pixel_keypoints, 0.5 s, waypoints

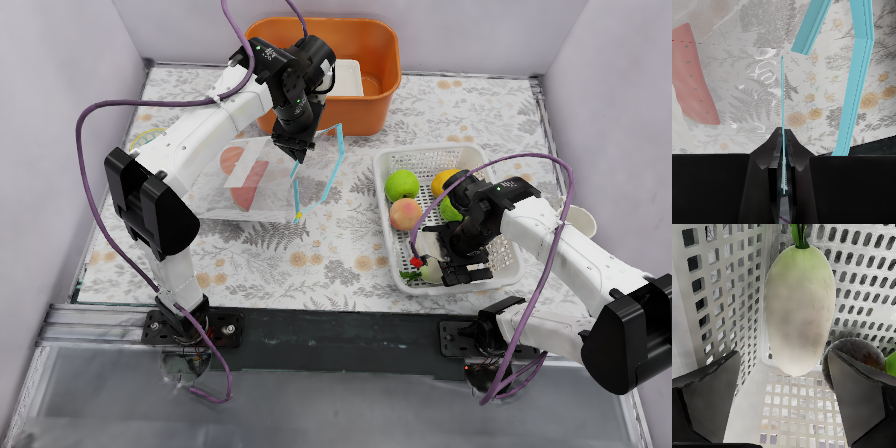R 251 83 834, -21 52 83, -25 -84 47, 72. L -68 -134 786, 12 18 98, 94 29 -17, 1. Camera 853, 2 -46 -89

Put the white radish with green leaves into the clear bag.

R637527547618597545601535543 L451360500470399501461395500
